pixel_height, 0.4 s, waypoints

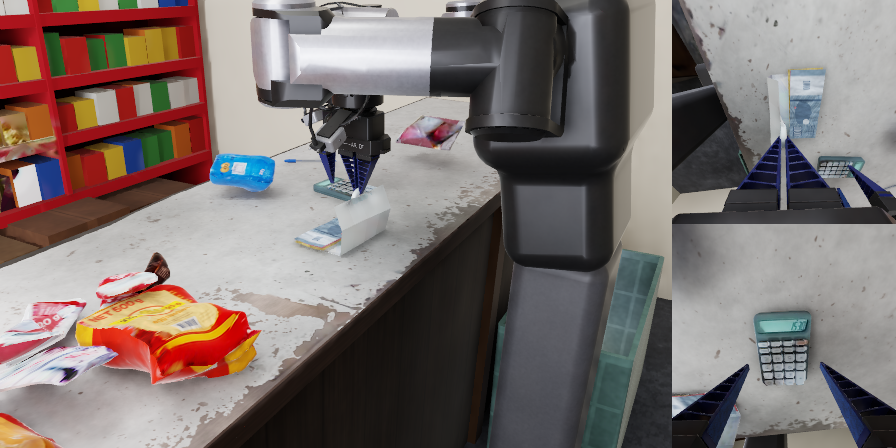R 28 422 1305, 0 100 0, 65 0 76, 103. L 44 368 1047, 0 100 0, -79 0 61, 8. Camera 470, 0 39 92, 100 -1 0

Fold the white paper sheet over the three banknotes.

R347173048500500500501 L353191096500500500492
